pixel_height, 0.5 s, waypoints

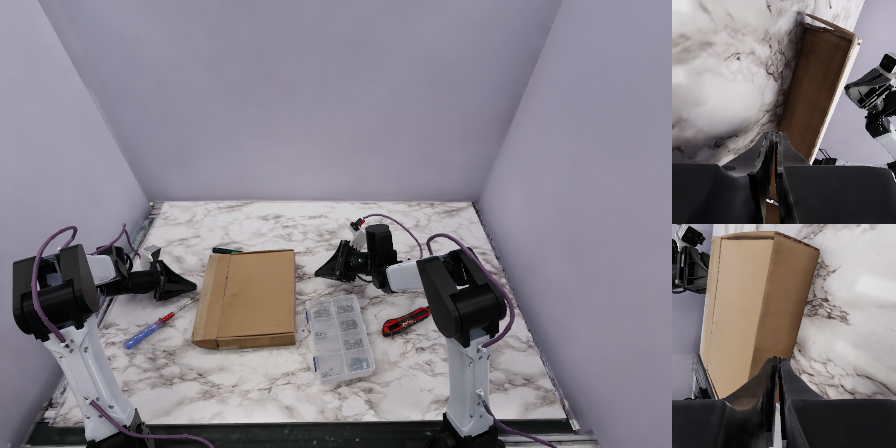R -25 738 545, -83 39 41, 52 81 29, 0. L -386 785 526, 77 43 47, 34 -90 28, 0. Camera 816, 1 71 70, 100 -2 0

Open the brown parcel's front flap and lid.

R314273054500499503500 L191284041507504496500
